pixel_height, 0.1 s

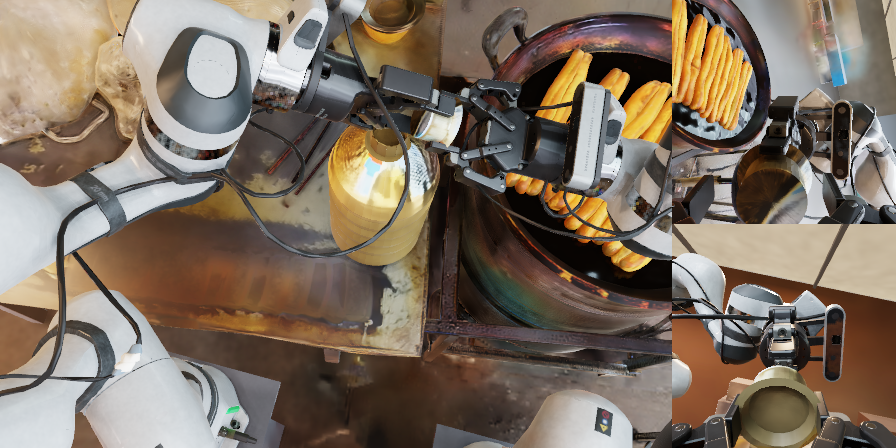R 122 626 369, -96 -26 12, 19 -22 96, 60. L 118 626 373, 91 41 -7, 38 -89 -27, 89. Camera 1106, 0 94 35, 100 0 0

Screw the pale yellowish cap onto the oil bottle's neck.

R437122480500500500460 L433121481500501499500
